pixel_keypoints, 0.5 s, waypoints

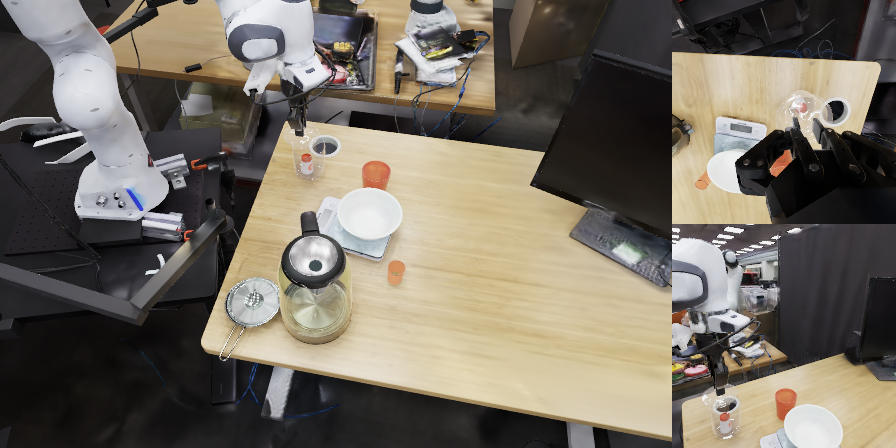R -89 -241 1196, 0 60 80, 15 -79 60, 27. Camera 974, 1 -61 -79

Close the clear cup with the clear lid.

R469304520471365525473358512
